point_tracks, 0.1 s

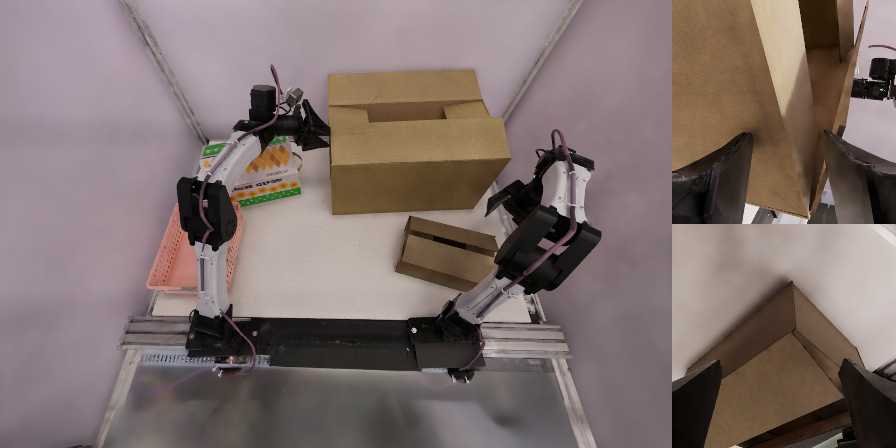R 472 3 796, 11 44 89, 51 75 -43, 86. L -27 -259 817, 89 -16 42, 36 -31 -88, 51. Camera 838, -1 -50 -87
0: (522.3, 203.9, 0.689)
1: (488.3, 211.5, 0.819)
2: (516.7, 239.5, 0.773)
10: (287.2, 136.3, 0.766)
11: (331.1, 127.6, 0.785)
12: (323.0, 142.1, 0.848)

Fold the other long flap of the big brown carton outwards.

0: (523.2, 208.6, 0.690)
1: (487.1, 217.2, 0.818)
2: (514.7, 246.1, 0.771)
10: (284.2, 131.2, 0.737)
11: (329.9, 121.9, 0.755)
12: (321.8, 136.1, 0.818)
